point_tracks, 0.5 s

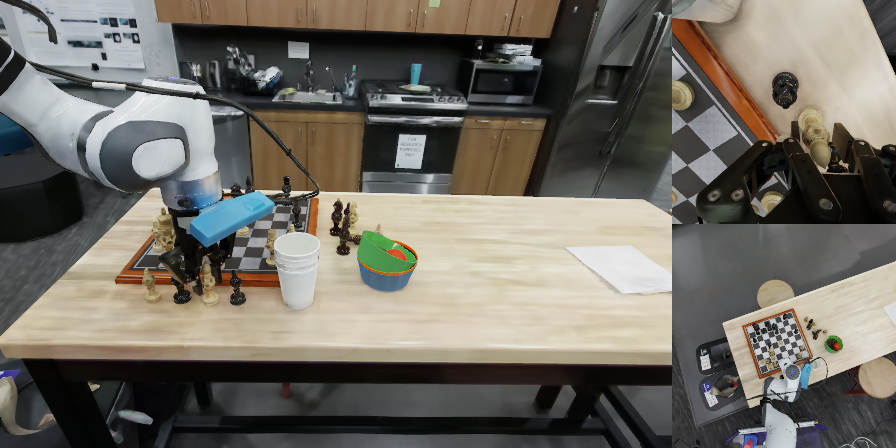R -229 105 660, -3 87 49, -57 39 -73, 39. Camera 467, 3 -87 -49
0: (197.3, 224.4, 0.601)
1: (220.5, 274.9, 0.681)
2: (193.6, 291.5, 0.638)

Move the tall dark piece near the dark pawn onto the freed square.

0: (193.6, 200.2, 0.581)
1: (218.6, 254.8, 0.662)
2: (189.8, 271.1, 0.618)
